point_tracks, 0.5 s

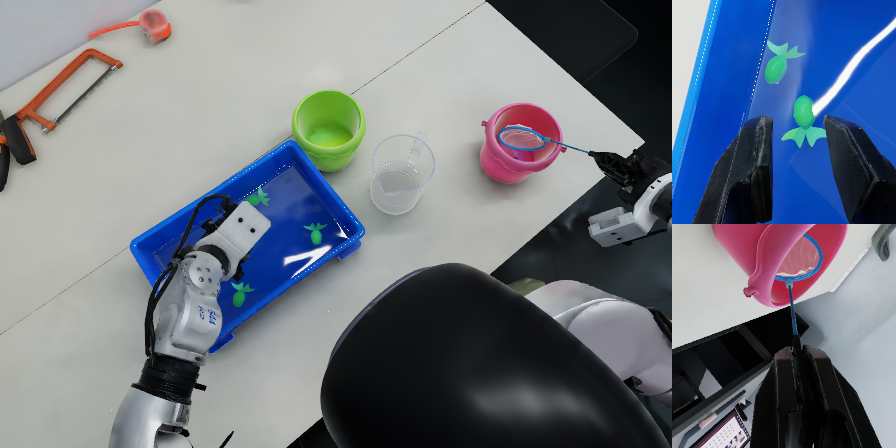R 365 -89 625, -31 -57 76, -74 -36 -57, 4. L -144 6 681, 16 -41 90, 71 68 19, 30. Camera 726, 0 -31 -95
0: (680.0, 205.7, 0.533)
1: (605.7, 162.7, 0.632)
2: (598.6, 155.0, 0.618)
10: (206.6, 268.2, 0.574)
11: (252.5, 239.4, 0.686)
12: (227.2, 216.5, 0.676)

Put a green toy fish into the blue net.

0: (687.3, 201.3, 0.519)
1: (609.2, 161.7, 0.620)
2: (605.6, 152.3, 0.608)
10: (214.5, 264.0, 0.609)
11: (257.4, 236.2, 0.720)
12: (231.4, 216.7, 0.713)
